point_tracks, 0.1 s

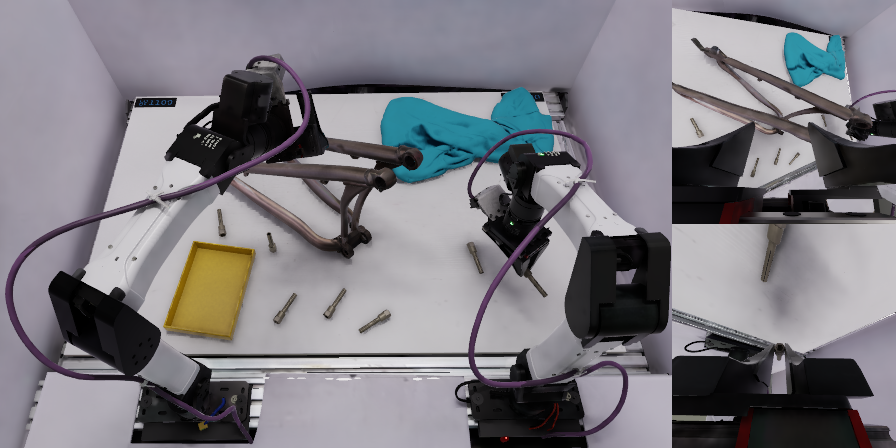R 360 81 939, 7 58 81, 81 -51 29, 18. L -63 -142 850, 38 -34 86, 90 -6 -42, 86. Camera 953, -2 -51 -86
0: (538.1, 230.5, 0.841)
1: (514.7, 270.8, 0.933)
2: (528.3, 260.4, 0.944)
10: (265.6, 158.2, 0.746)
11: (327.4, 139.1, 0.827)
12: (274.5, 146.9, 0.872)

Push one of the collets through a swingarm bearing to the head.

0: (538.0, 230.5, 0.841)
1: (517.8, 268.3, 0.936)
2: (525.0, 262.8, 0.942)
10: (265.6, 158.1, 0.746)
11: (326.4, 139.1, 0.828)
12: (275.4, 146.6, 0.871)
